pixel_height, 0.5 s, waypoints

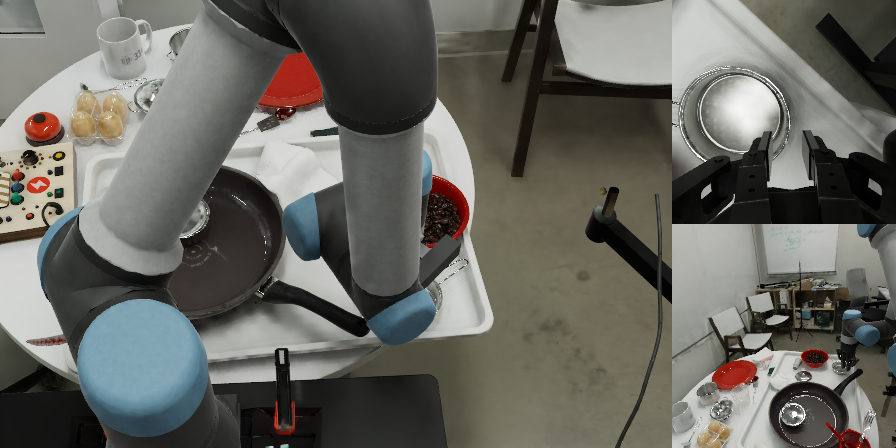R 80 1017 688, -1 100 0, -66 0 -75, 24. Camera 1084, 0 77 63, 100 0 0

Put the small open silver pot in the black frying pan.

R392301063500504499501
